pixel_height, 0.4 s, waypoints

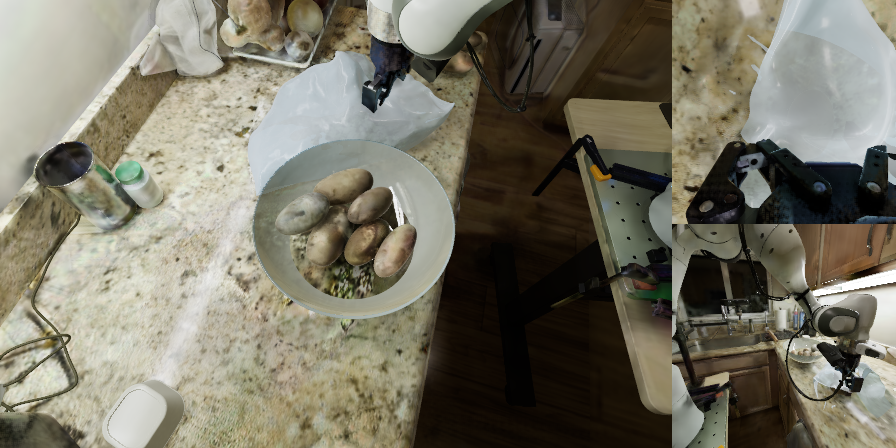R 92 551 547, 1 100 0, -56 0 -83, 77. Camera 585, -1 89 46, 100 1 0

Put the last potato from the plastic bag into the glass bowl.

R384111022500500500501
